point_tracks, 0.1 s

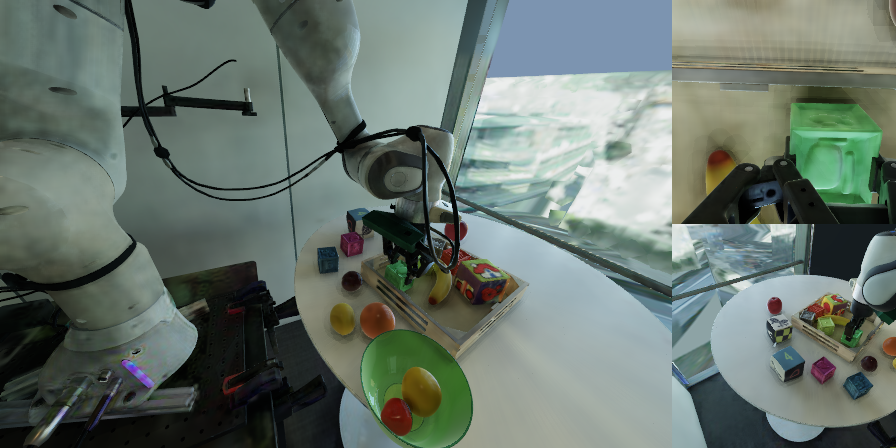R 165 130 566, -5 89 46, -56 -40 72, 49. Camera 427, 2 -88 -48
0: (409.7, 234.3, 0.510)
1: (411.2, 282.6, 0.541)
2: (390.5, 267.4, 0.591)

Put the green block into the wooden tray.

0: (411.6, 234.7, 0.516)
1: (407.5, 277.3, 0.563)
2: (399.0, 271.0, 0.584)
